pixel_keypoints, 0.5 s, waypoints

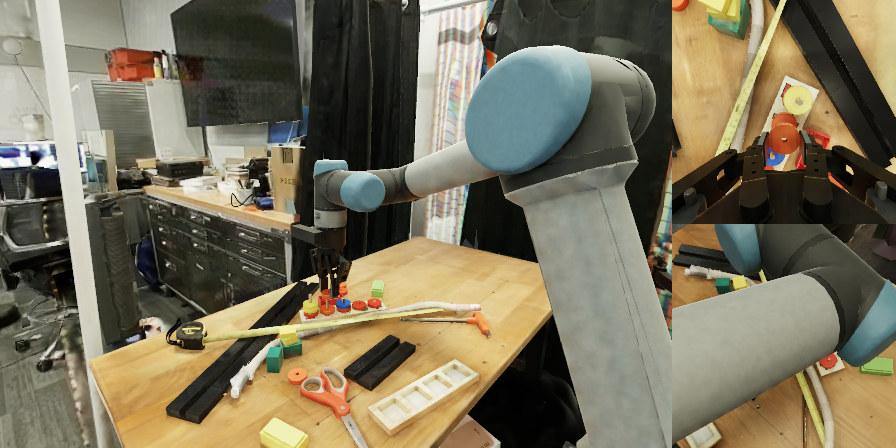R -17 154 844, -2 98 22, -64 -18 75, 33. Camera 437, -2 -97 -25

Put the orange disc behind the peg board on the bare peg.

R493522494494596510490592481
